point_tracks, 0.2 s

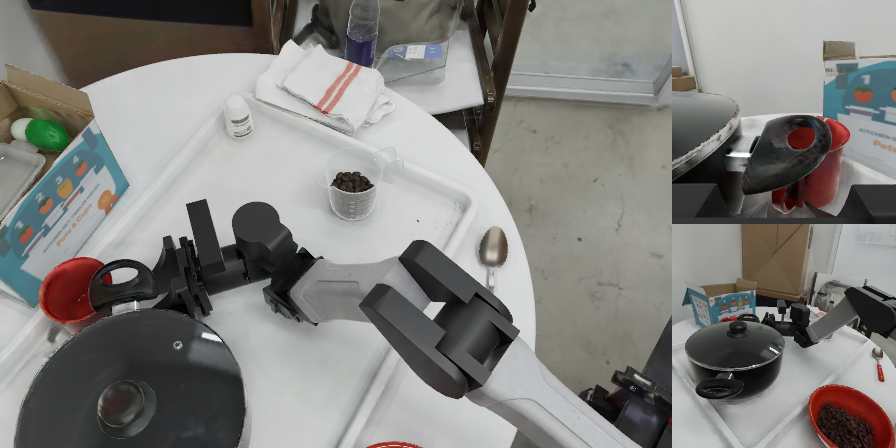R -257 114 803, -95 27 -17, -32 -80 51, 34. Camera 776, 0 -53 -85
0: (231.0, 283.9, 0.824)
1: (146.1, 327.5, 0.789)
2: (139.8, 292.4, 0.817)

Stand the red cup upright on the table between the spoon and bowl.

0: (226.4, 283.1, 0.827)
1: (142.2, 327.9, 0.789)
2: (134.9, 293.5, 0.816)
